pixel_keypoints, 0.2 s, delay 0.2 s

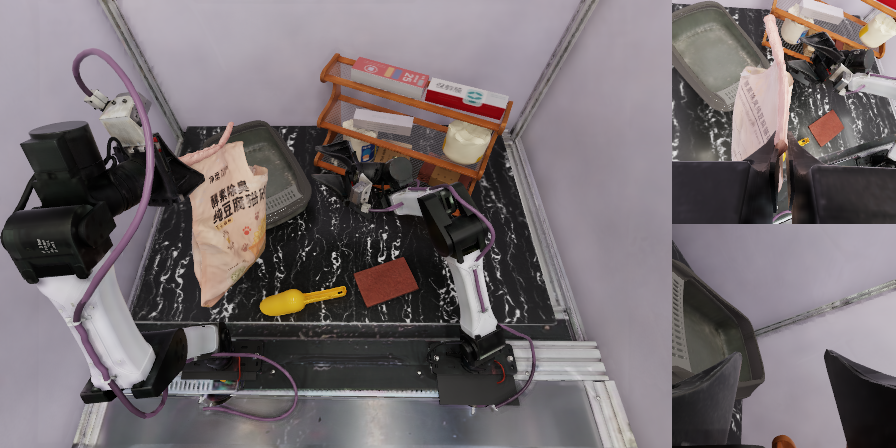R -43 -150 924, -98 2 -22, 14 -70 -70, 75. L -234 -81 606, 36 -50 79, 92 4 -40, 5. Camera 948, -2 -51 -86

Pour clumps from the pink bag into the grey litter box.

R518428506470449500473408507 L296466459360404449351403447
